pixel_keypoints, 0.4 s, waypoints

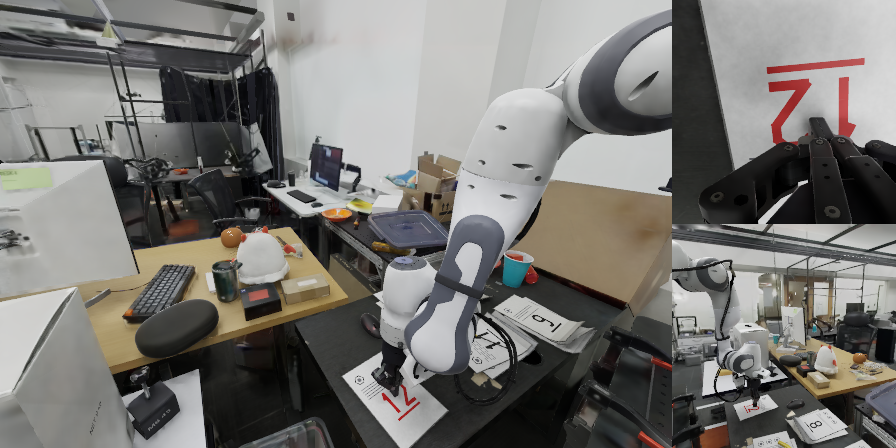R 138 394 644, -1 93 36, -87 17 -46, 0. Camera 615, 0 -93 -36

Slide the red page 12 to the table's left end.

R565662475571715487550729465
